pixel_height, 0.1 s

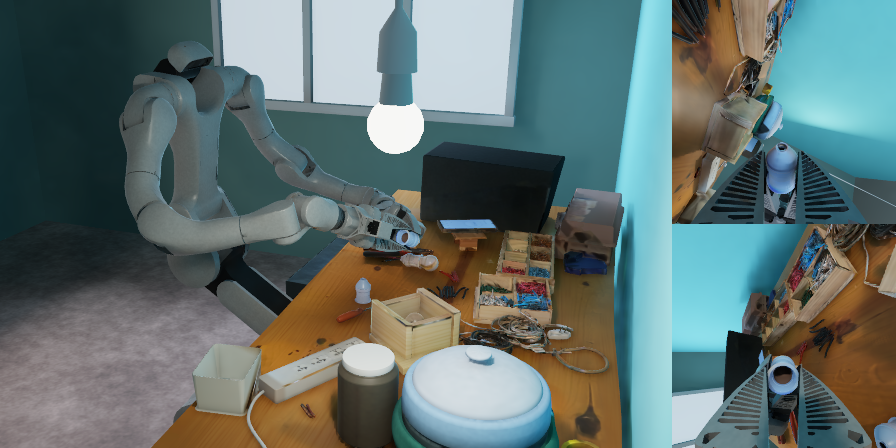R 167 644 1668, 69 42 59, -25 90 -35, 40. L 192 660 1693, 18 -3 -98, 44 -89 11, 41. Camera 828, 0 34 94, 100 0 0

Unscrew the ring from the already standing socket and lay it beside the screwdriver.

R402237184494496495496 L411240167500500500489
